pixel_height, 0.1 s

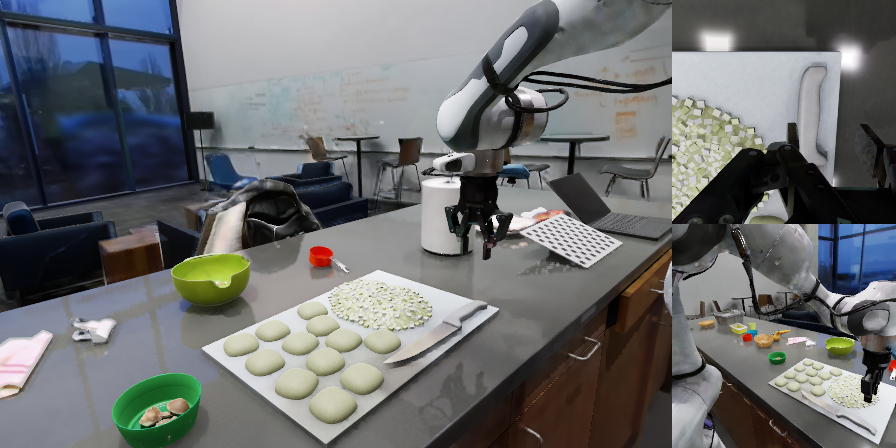R 280 284 795, 0 100 0, 67 0 -75, 48. Camera 429, -1 26 97, 100 4 0

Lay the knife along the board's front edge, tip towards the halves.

R475252145500500500501
